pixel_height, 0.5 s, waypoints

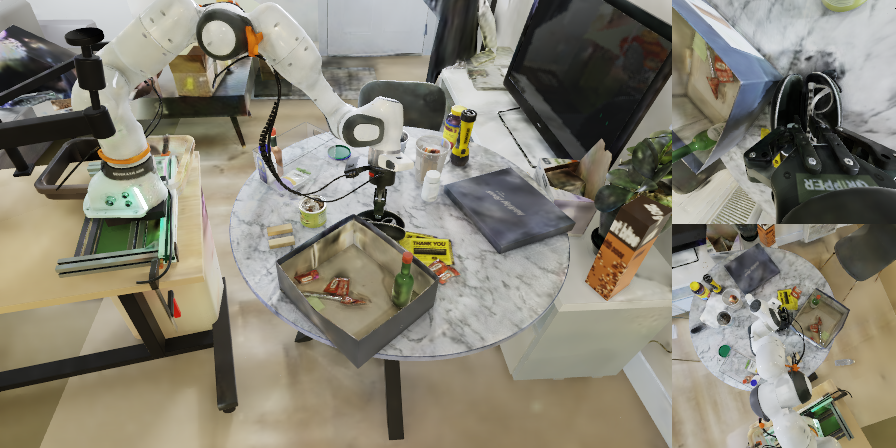R 118 851 928, -6 94 -35, 14 35 93, 22. Camera 907, 0 68 73, 100 1 0

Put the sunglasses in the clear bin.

R378217060522501496501
